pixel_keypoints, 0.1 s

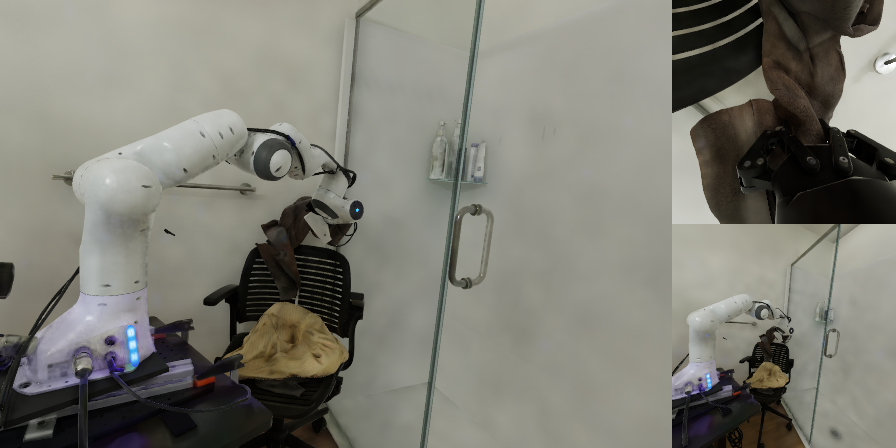R -104 -37 1479, -51 3 86, -56 -77 -31, 56. Camera 518, 7 -99 -12

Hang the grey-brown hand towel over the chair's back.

R490485500479492496474482504
